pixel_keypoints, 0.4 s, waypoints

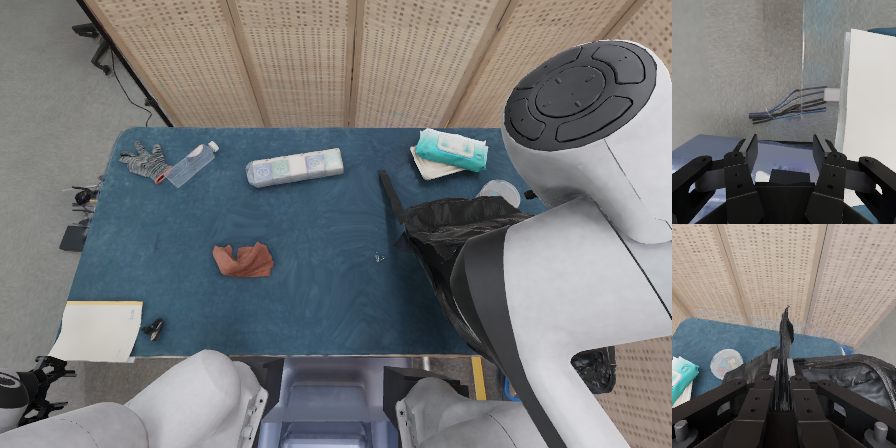R 352 -22 412, 67 16 73, 17 92 -35, 6. L -625 379 694, -1 43 90, 0 -90 43, 50. Camera 851, 0 -36 -93

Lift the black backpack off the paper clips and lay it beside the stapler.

R747442513749466507756486512 L180752500236718502222776498
